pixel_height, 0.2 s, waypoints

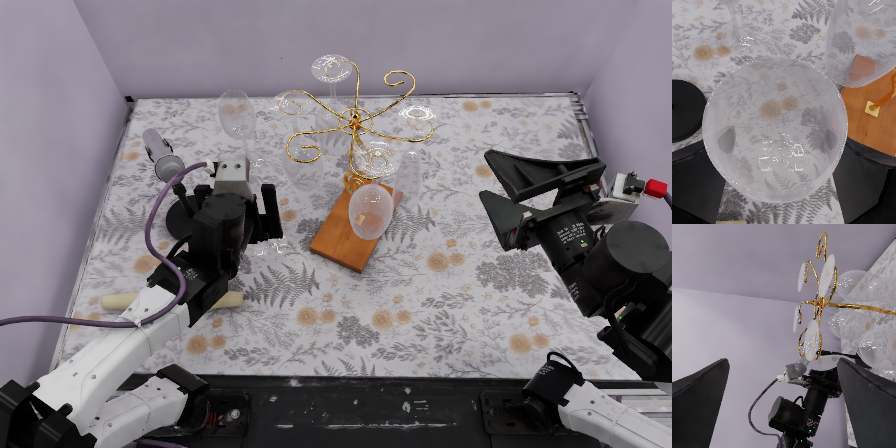R 190 520 379, -30 0 96, 16 99 5, 89. L -166 738 483, 8 35 93, 99 -8 -6, 75. Camera 934, -2 86 52, 100 3 0

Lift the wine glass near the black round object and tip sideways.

R496178414500500500501 L253214216492498485485
